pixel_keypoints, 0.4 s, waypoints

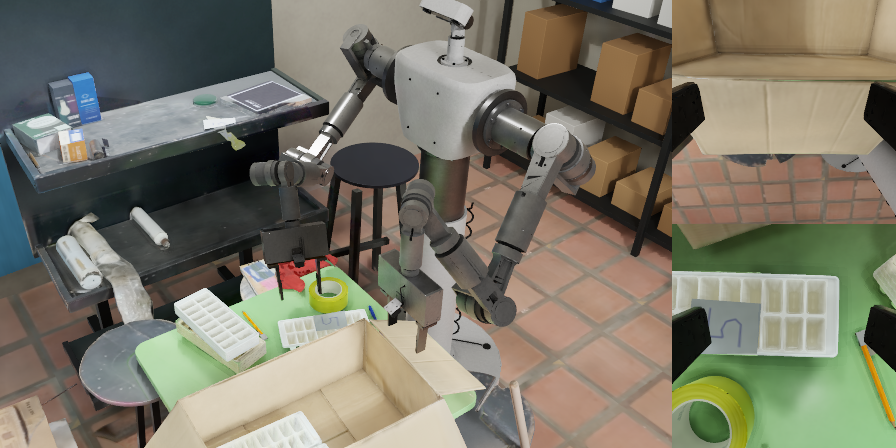R -93 176 1867, 11 98 16, -97 14 -20, 93. L 155 241 1580, 1 82 57, -53 -48 70, 94. Camera 1341, 0 -83 -56

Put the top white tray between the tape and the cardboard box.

done
